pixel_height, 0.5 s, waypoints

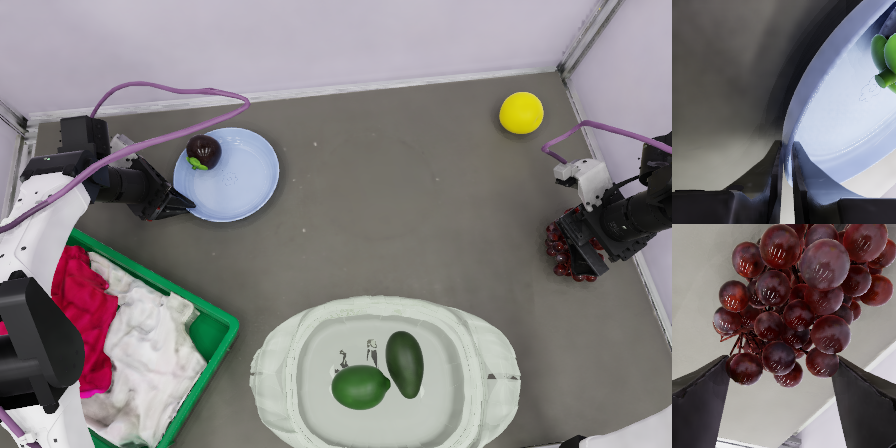R 422 689 227, -11 99 13, 84 2 54, 69. L -279 733 341, 38 86 35, 64 -52 57, 5. Camera 757, 0 93 38, 100 0 0

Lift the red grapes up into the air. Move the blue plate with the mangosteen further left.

R591254067500500500459 L186203027500500499495
